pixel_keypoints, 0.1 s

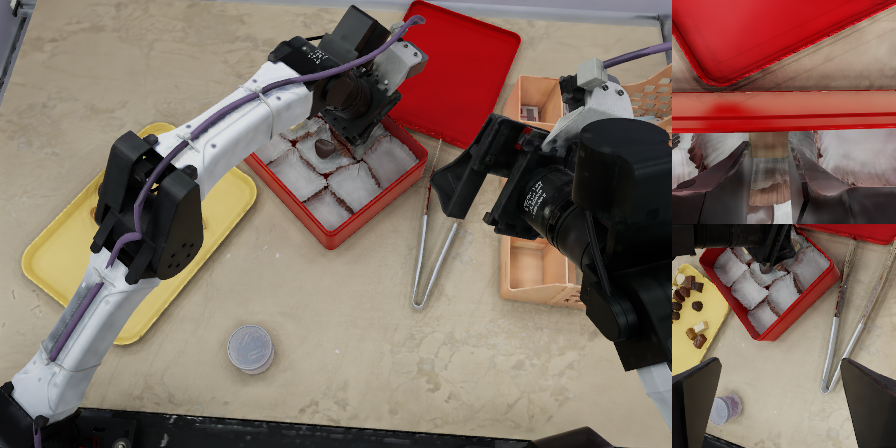R 149 -43 610, -28 -51 81, 90 15 41, 87. L 35 -146 909, 37 3 93, 65 70 -29, 26. Camera 808, 1 -39 -92

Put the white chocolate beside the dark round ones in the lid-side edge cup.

R707531500 L493338500528370503516353497
